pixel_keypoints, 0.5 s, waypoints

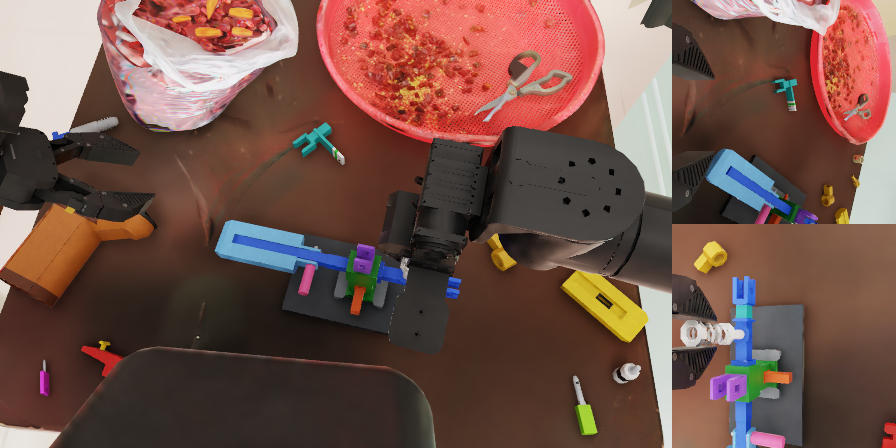R 98 36 713, 7 22 97, -97 -20 11, 24. L -262 -60 748, 67 2 74, 42 81 -41, 68. Camera 819, 0 -45 -89

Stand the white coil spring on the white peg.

R581521513587552512563544510 L212421499315474498296393501
